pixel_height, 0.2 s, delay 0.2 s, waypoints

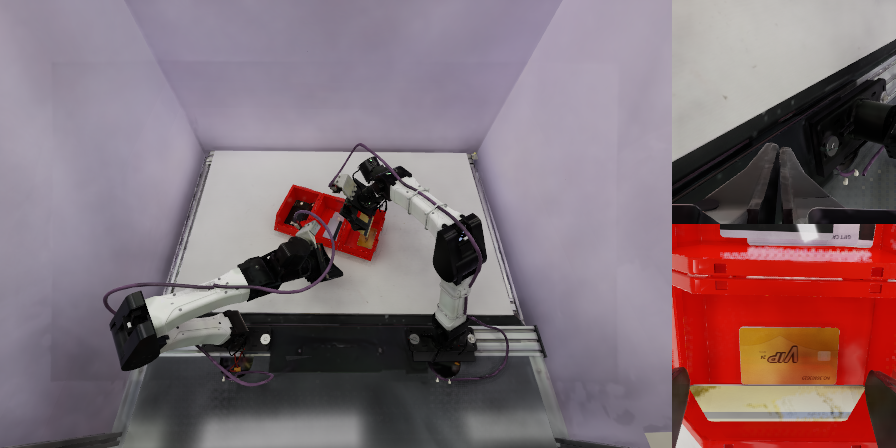R 74 832 530, -48 86 16, 32 1 95, 84. L 7 793 322, 72 55 42, 65 -74 -15, 0. Camera 969, 0 86 52, 100 0 0

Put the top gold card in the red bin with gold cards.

R358226073500500499493 L338272176500500500500
